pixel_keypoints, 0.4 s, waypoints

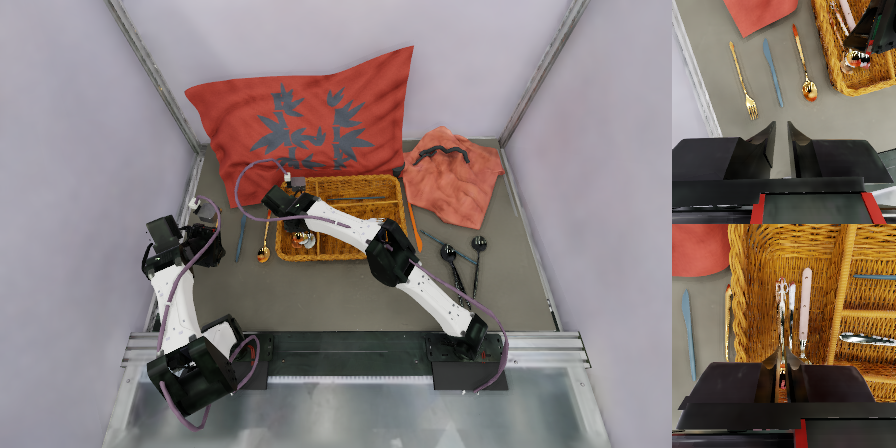R -121 1 1065, -9 -10 99, 99 -6 8, 5. L -323 72 927, 22 -23 95, 96 20 -17, 19. Camera 963, -4 -50 -86

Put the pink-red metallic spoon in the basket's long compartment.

R461505495459499496464498495 L357561500389541501378538499
